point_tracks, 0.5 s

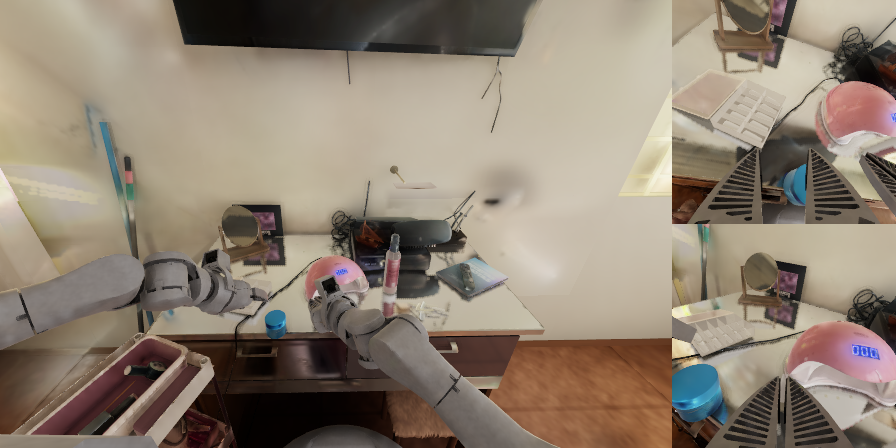R -62 227 794, -37 8 93, 87 -31 37, 6. L -229 214 750, 14 37 92, 96 -29 -3, 60. Base. Camera 626, 0 -89 -45
0: (328.9, 310.1, 0.683)
1: (310.7, 303.4, 0.789)
2: (318.9, 299.6, 0.799)
10: (231.8, 295.8, 0.640)
11: (267.0, 297.2, 0.749)
12: (239.5, 305.4, 0.751)
base: (0.000, 0.000, 0.000)

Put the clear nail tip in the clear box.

0: (311.8, 304.5, 0.695)
1: (290.9, 301.2, 0.792)
2: (297.1, 296.5, 0.803)
10: (218.9, 299.4, 0.655)
11: (249.9, 291.8, 0.773)
12: (230.5, 305.6, 0.768)
